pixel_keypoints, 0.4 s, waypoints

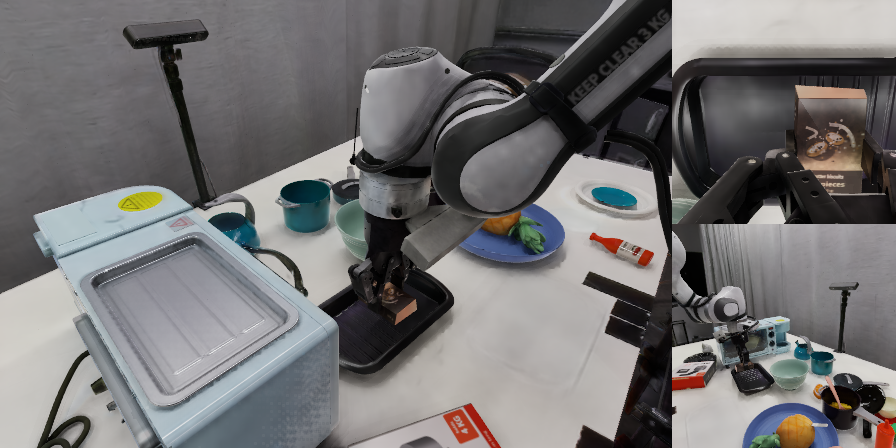R 76 112 600, 2 83 56, -73 39 -56, 47. Camera 498, -1 -84 -54

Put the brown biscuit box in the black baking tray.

R528565551533645526521659564
